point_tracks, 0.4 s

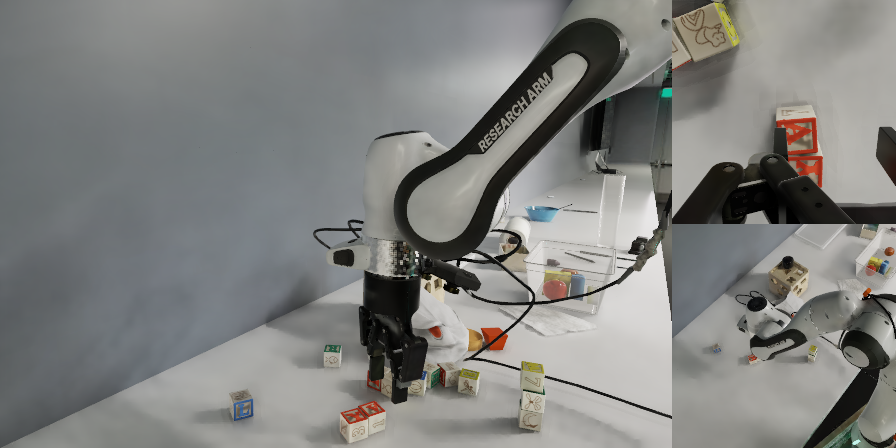R 72 226 627, -2 98 18, 41 17 -90, 58. Camera 413, 2 -98 -19
0: (391.2, 303.7, 0.605)
1: (373.7, 371.6, 0.662)
2: (402.3, 399.3, 0.592)

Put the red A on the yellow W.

0: (375.5, 313.1, 0.617)
1: (358.5, 379.3, 0.673)
2: (388.5, 406.3, 0.606)
